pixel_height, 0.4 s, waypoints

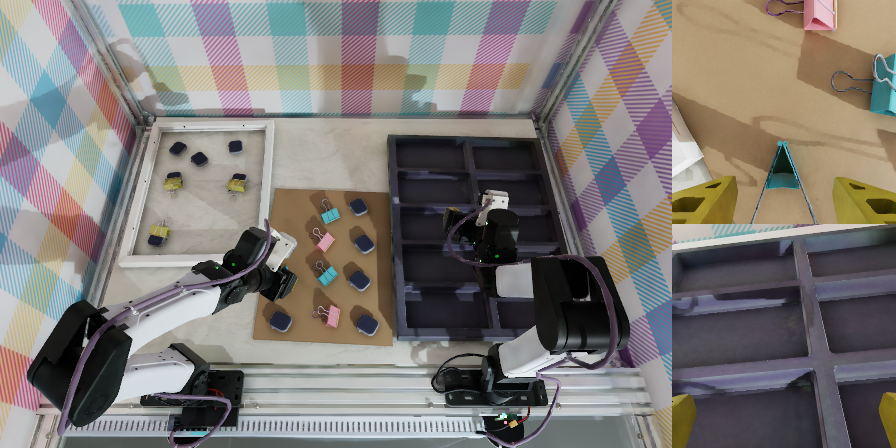R 317 879 543, 3 45 89, 99 8 -8, 93. L -133 899 405, 30 83 47, 84 0 -54, 48. Camera 960, -1 86 51, 100 1 0

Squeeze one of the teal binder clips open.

R475214081 L278274054500500500499
